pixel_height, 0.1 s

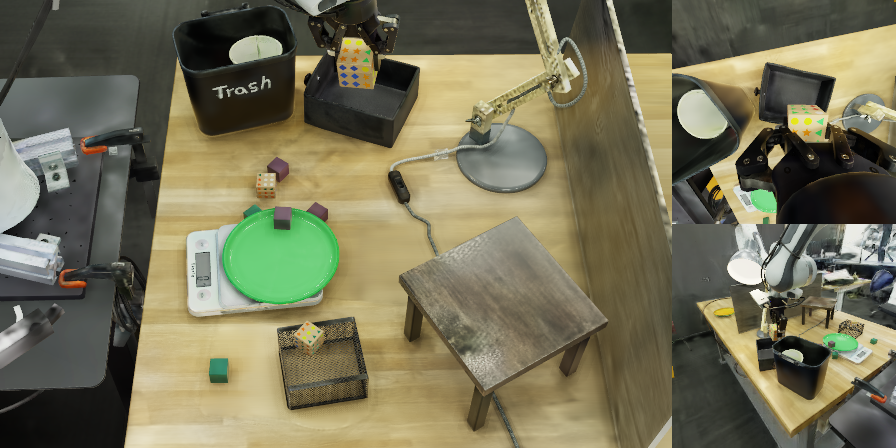R 31 1083 1137, 10 99 6, 98 -9 -20, 56. Camera 1225, 0 80 60, 100 0 0

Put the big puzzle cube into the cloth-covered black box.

R362058135501507499461
